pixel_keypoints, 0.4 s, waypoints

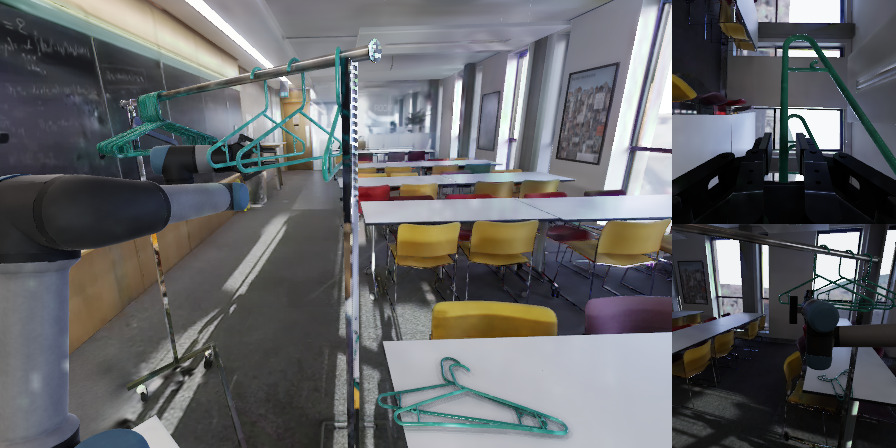R -189 -193 940, 96 -9 25, -2 -96 -27, 22. Camera 723, -3 -96 -28

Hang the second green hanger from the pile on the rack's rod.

R384402504428413505427387503
